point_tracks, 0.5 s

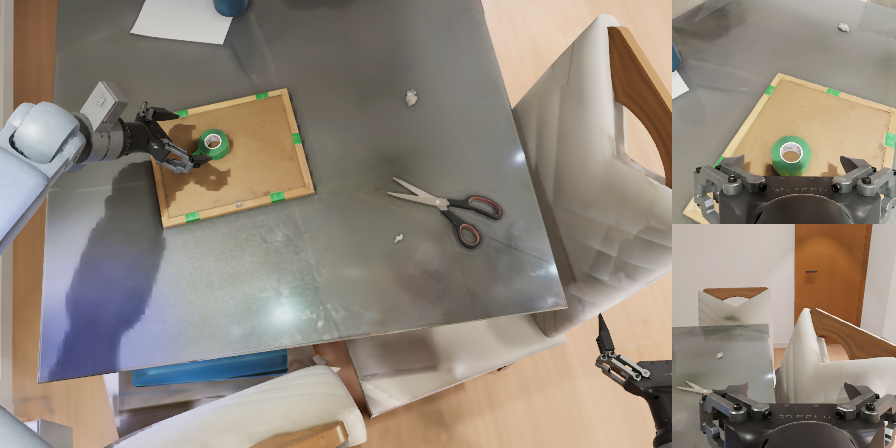R 419 123 930, -4 -79 61, 100 -3 2, 103. L -247 -152 1172, 53 -11 84, 61 73 -29, 103. Camera 1110, 0 -37 -93
0: (665.9, 393.6, 0.856)
1: (592.8, 313.9, 0.928)
2: (680.0, 310.9, 0.931)
10: (142.8, 137.4, 1.071)
11: (215.2, 162.4, 1.154)
12: (176.7, 113.7, 1.190)

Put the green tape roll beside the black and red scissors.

10: (145.9, 138.0, 1.082)
11: (213.5, 157.9, 1.168)
12: (182.3, 119.0, 1.198)
